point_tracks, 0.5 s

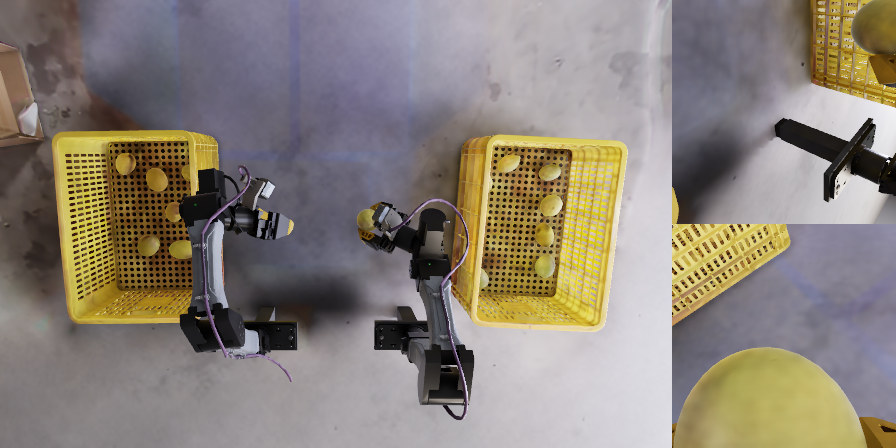R 80 -10 1231, -80 -40 44, 50 -85 14, 54. L -136 -5 1184, 76 6 64, 63 19 -76, 81. Camera 1500, 0 14 -99
0: (410.4, 240.4, 1.178)
1: (361.0, 232.9, 1.226)
2: (375.8, 207.5, 1.236)
10: (233.6, 218.6, 1.106)
11: (290.6, 225.8, 1.146)
12: (267.7, 218.0, 1.222)

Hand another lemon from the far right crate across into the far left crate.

0: (390.7, 233.8, 1.176)
1: (341.0, 229.9, 1.218)
2: (350.5, 203.7, 1.214)
10: (254.4, 208.4, 1.112)
11: (310.8, 219.4, 1.140)
12: (290.3, 210.4, 1.222)
